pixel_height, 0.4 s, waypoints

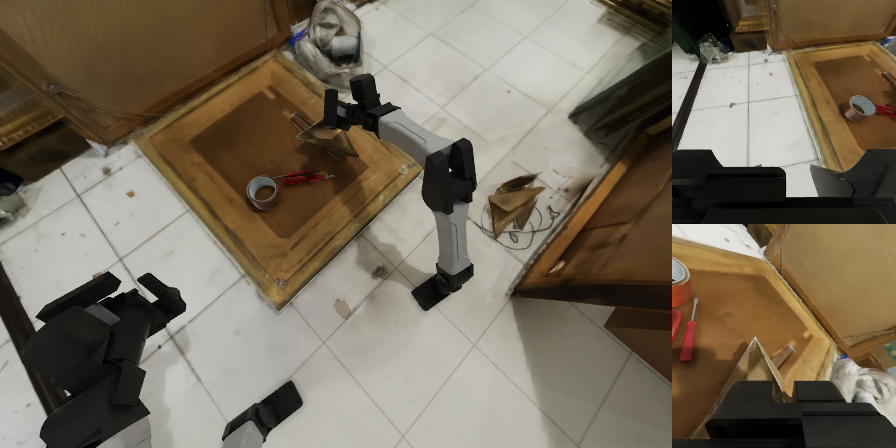R -17 648 596, -79 49 38, 6 -55 83, 0. L -369 544 14, -42 66 63, 83 1 55, 74. Camera 780, 1 94 33, 100 -1 0

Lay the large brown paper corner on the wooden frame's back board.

R298126123500479499499 L159303236500500500500
